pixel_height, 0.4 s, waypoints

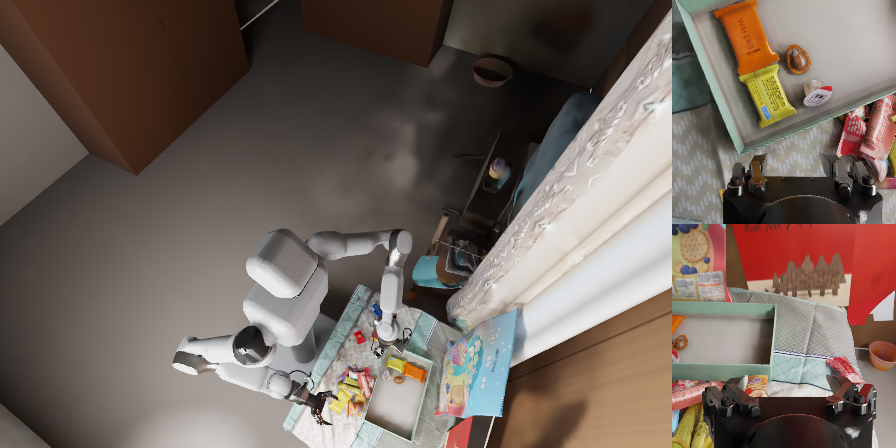R 5 1696 148, 77 57 -29, -35 -1 -94, 88. L 214 1750 404, 1 100 -10, -69 -6 -72, 57. Camera 1858, 0 84 54, 100 0 0

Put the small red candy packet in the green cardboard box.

L363335096506532500501
